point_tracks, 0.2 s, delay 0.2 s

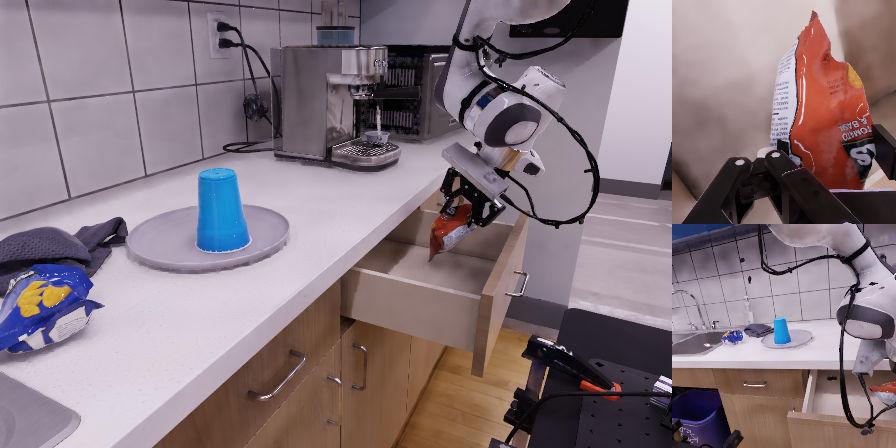R 257 -8 1024, -31 71 63, -61 -65 44, 61. Camera 317, 0 -93 -36
0: (483.3, 177.2, 0.949)
1: (469.1, 232.9, 1.006)
2: (441.7, 208.3, 1.042)

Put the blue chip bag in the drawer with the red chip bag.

0: (481.9, 184.3, 0.957)
1: (471.0, 242.0, 1.009)
2: (438.1, 212.8, 1.053)
